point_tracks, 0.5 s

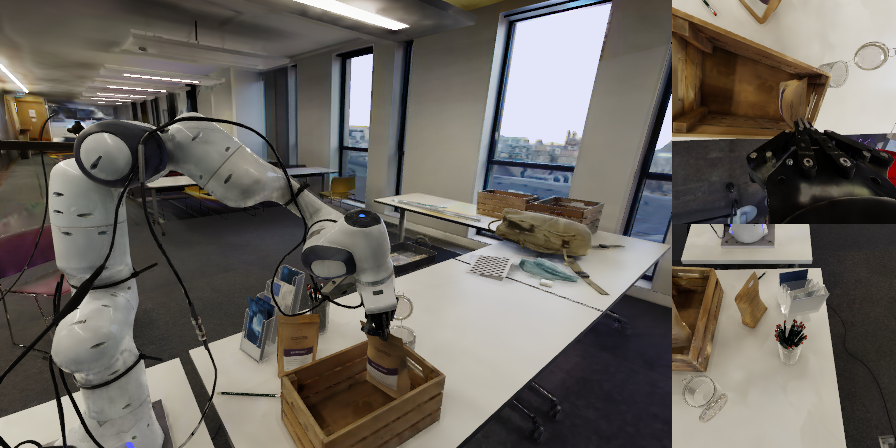R 118 271 799, 20 84 51, 63 -51 58, 3. Camera 720, 2 -96 -27
0: (377.7, 299.7, 0.738)
1: (382.0, 338.4, 0.793)
2: (387.1, 331.9, 0.806)

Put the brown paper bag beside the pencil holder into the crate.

0: (376.1, 322.4, 0.753)
1: (381.1, 358.4, 0.808)
2: (385.6, 352.3, 0.820)
